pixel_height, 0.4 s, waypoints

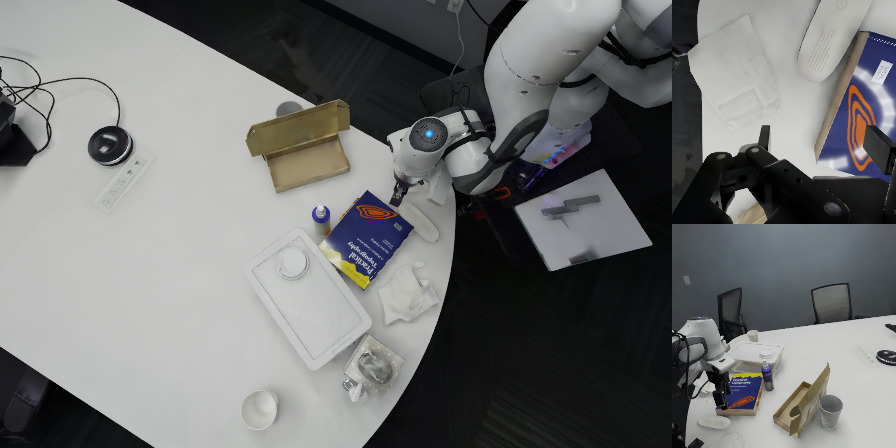R 186 960 387, 4 100 9, -42 9 -90, 79. Camera 1096, 0 96 28, 100 0 0

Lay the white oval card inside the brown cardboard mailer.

R431229040491545506499
